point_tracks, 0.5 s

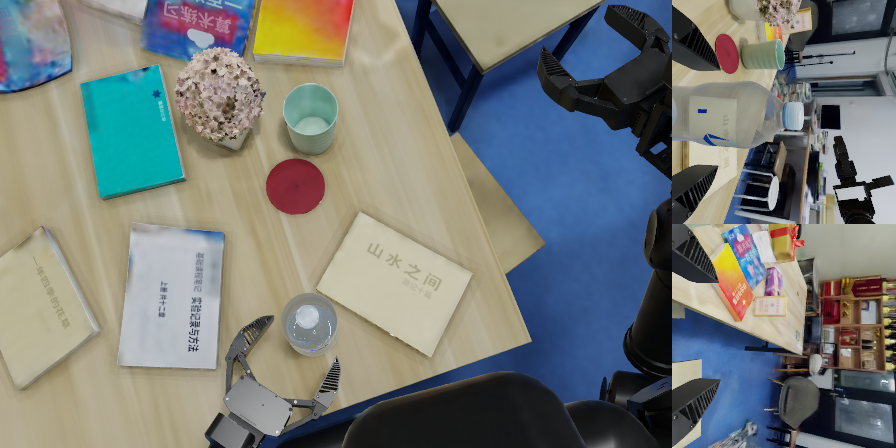R 278 -240 828, -52 -74 43, 84 -53 11, 94. L -33 137 894, 53 -78 34, 85 52 -13, 94. Camera 1017, 0 -23 -97
0: (636.8, 90.6, 0.776)
1: (528.0, 49.5, 0.821)
2: (604.0, 2.6, 0.834)
10: (258.6, 408.7, 0.854)
11: (347.7, 352.4, 0.887)
12: (274.0, 305.4, 0.901)

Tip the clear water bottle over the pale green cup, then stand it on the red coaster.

10: (271.5, 387.9, 0.861)
11: (346.4, 324.4, 0.896)
12: (298.2, 294.1, 0.906)
